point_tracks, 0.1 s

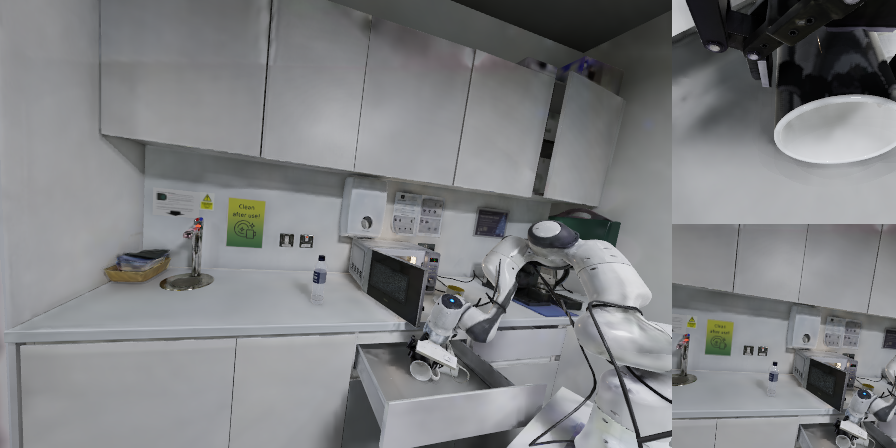R 356 579 891, -16 89 41, 89 32 -33, 88. Camera 466, 11 -99 -10
0: (430.7, 343.0, 0.841)
1: (407.8, 355.3, 0.909)
2: (434.0, 368.8, 0.873)

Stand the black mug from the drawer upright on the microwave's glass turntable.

0: (429.5, 345.3, 0.841)
1: (406.9, 357.7, 0.908)
2: (433.2, 371.3, 0.872)
